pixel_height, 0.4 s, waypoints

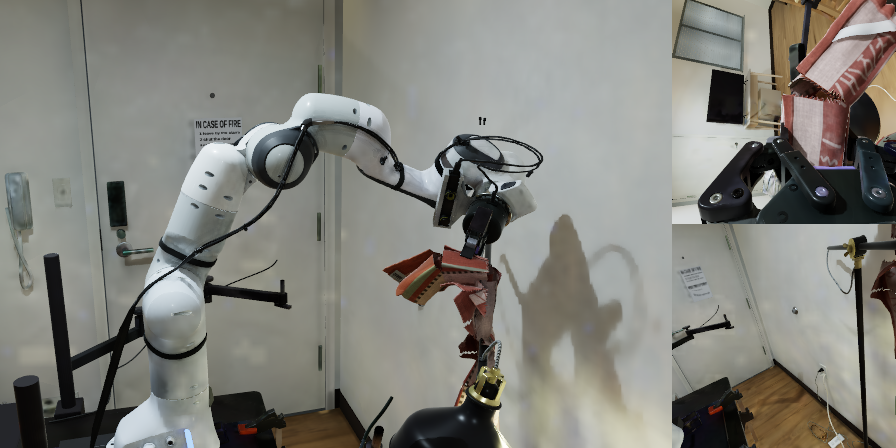R 222 375 1090, -42 37 -83, -6 90 44, 54. Camera 850, 0 26 96, 100 0 0

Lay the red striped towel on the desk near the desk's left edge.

R482267477501490520459
